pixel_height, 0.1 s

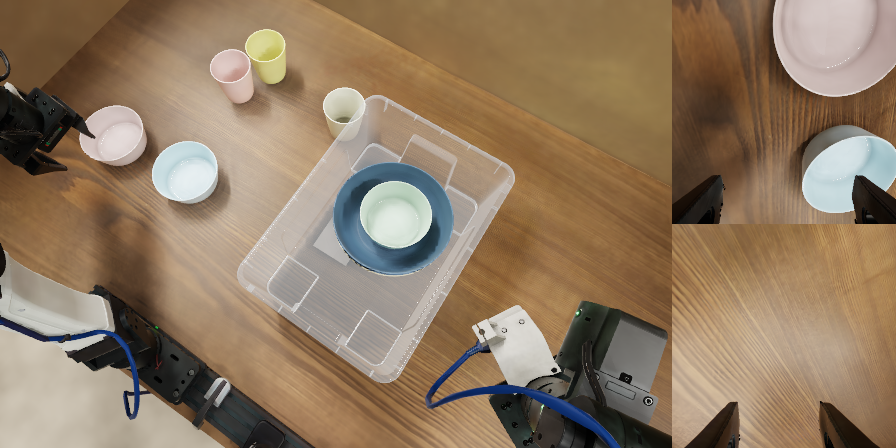R 224 552 -26, 23 97 11, 87 -25 43, 40. L -430 602 330, 12 99 11, 61 -16 78, 64. Camera 755, -2 95 32, 100 2 0

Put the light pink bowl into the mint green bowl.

R534391203500500500501 L053138130506508500501
